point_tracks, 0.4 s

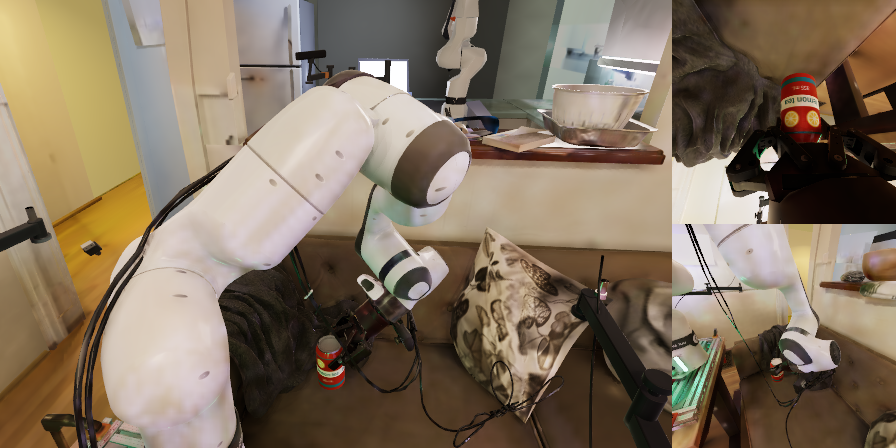R -16 311 914, -72 68 13, 24 43 -87, 66. Camera 1072, 0 -90 -44
0: (366.1, 322.7, 0.898)
1: (325.1, 343.0, 0.951)
2: (333.4, 369.3, 0.877)

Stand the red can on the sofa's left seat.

0: (369.2, 373.1, 0.915)
1: (329.9, 397.1, 0.948)
2: (334.7, 412.8, 0.908)
